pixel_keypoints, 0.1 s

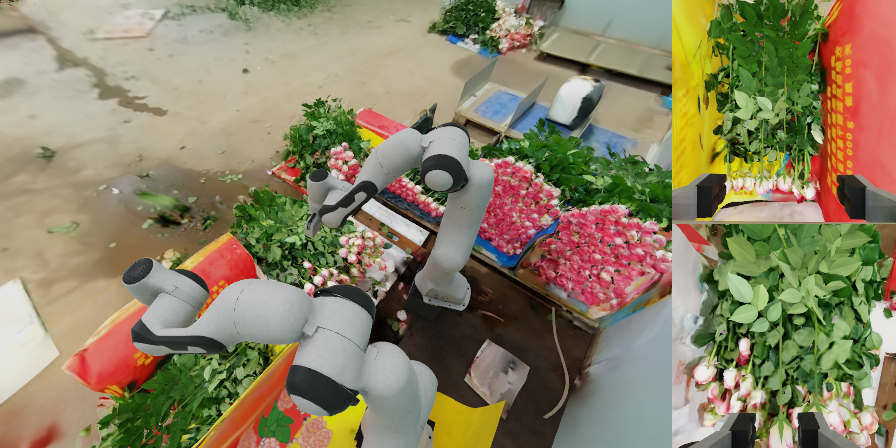R -61 4 1262, -1 61 80, 44 -71 55, 26. L -434 275 890, 1 61 79, -75 -52 41, 77. Camera 1251, 0 -61 -79

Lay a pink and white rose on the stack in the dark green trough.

R476480538473512534479499539 L335615500343623502364657498
